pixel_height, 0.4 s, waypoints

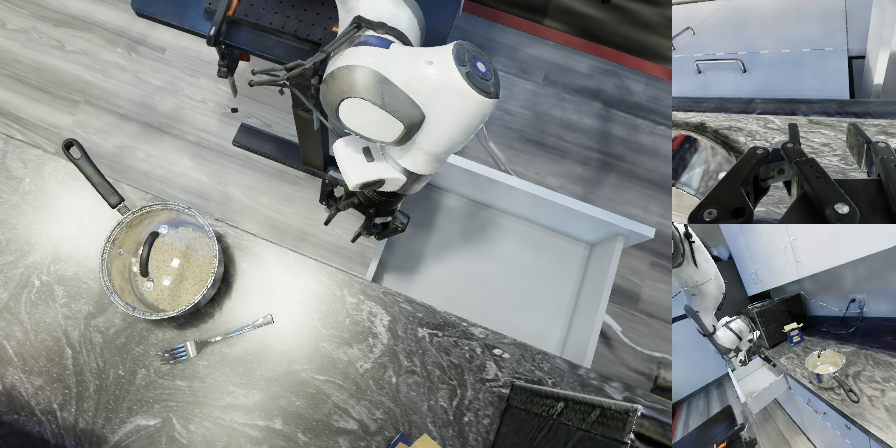R 12 746 183, -38 89 -25, 84 22 -50, 44. Camera 823, 0 97 24, 100 0 0

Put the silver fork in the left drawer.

R278296087502555477499
